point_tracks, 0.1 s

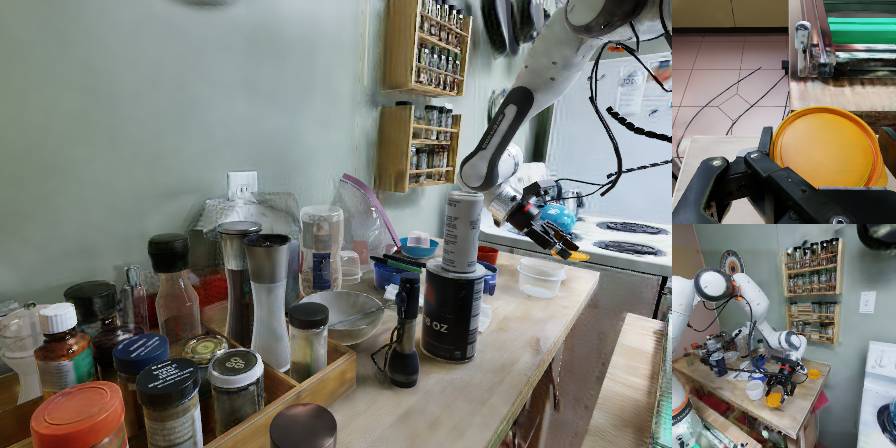R 575 71 862, 60 65 -47, -70 14 -70, 79. Camera 313, 2 -98 -22
0: (530.5, 221.2, 0.918)
1: (577.2, 249.4, 0.896)
2: (567.7, 257.3, 0.827)

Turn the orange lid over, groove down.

0: (534.8, 211.5, 0.904)
1: (580.9, 241.0, 0.875)
2: (574.1, 246.6, 0.822)
